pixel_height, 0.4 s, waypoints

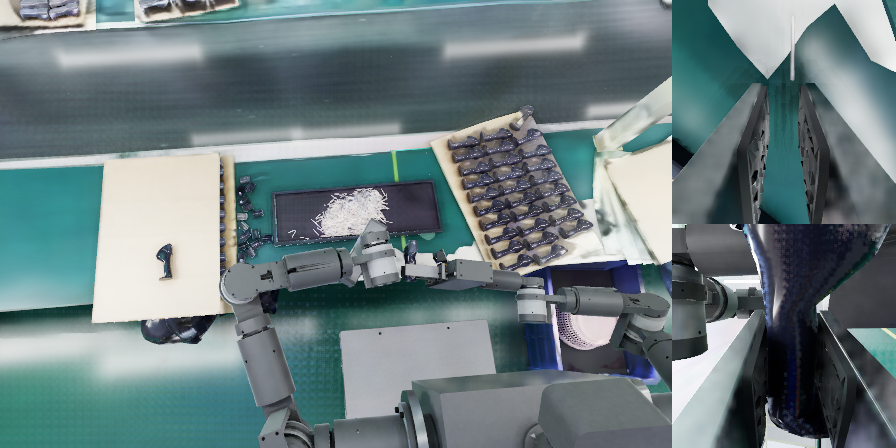R 165 945 157, -98 -19 6, -19 98 1, 17. L 52 1118 214, -9 99 5, -50 0 -87, 11. Camera 1139, 0 96 27, 100 0 0

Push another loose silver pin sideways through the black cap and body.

R409271193500500500483 L354261019500500500499
